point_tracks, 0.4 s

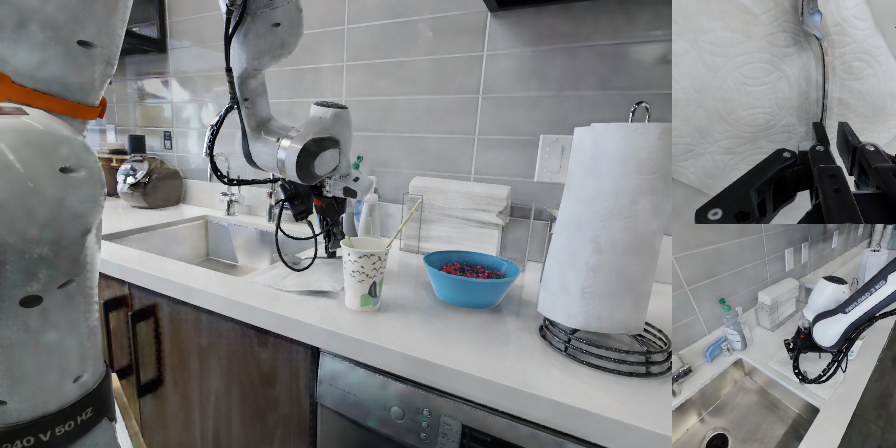R -13 64 913, -1 85 53, -31 -51 80, 14. Camera 294, 3 -98 -22
0: (330.8, 207.1, 0.849)
1: (332.8, 255.3, 0.899)
2: (328.4, 247.1, 0.926)

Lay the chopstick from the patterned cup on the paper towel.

0: (327.4, 181.9, 0.826)
1: (335.0, 236.1, 0.860)
2: (330.0, 225.1, 0.907)
